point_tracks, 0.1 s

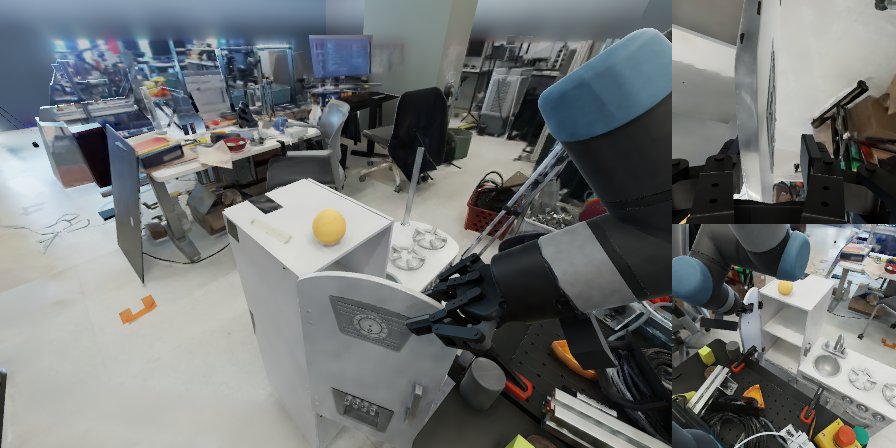R 115 116 358, -65 44 62, -36 53 -77, 32. Camera 783, 0 -82 -57
0: (520.7, 284.8, 0.284)
1: (425.2, 297.7, 0.378)
2: (420.6, 328.6, 0.338)

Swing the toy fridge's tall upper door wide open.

0: (525.6, 297.6, 0.268)
1: (428.6, 293.5, 0.380)
2: (414.7, 350.0, 0.312)
